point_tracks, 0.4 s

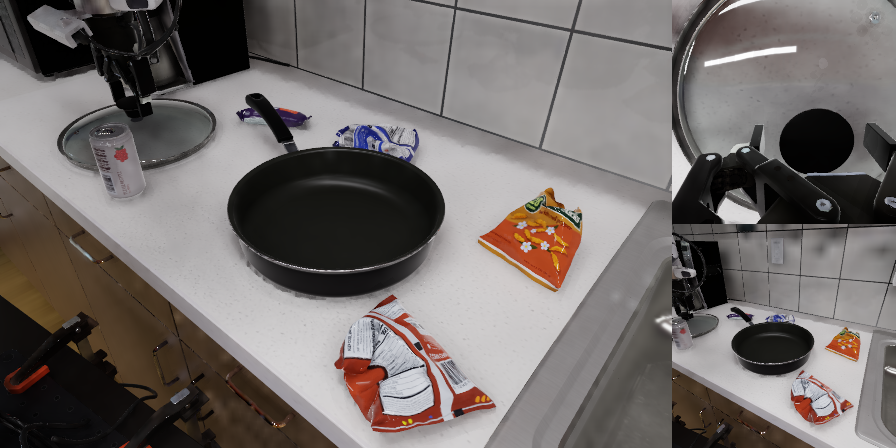R -360 -205 885, 0 80 60, -75 -40 53, 84. Camera 423, 0 -80 -60
0: (115.0, 39.4, 0.812)
1: (149.2, 116.8, 0.857)
2: (118.1, 100.5, 0.912)

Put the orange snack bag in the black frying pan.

0: (112.0, 28.3, 0.802)
1: (146.6, 107.2, 0.845)
2: (115.6, 91.9, 0.901)
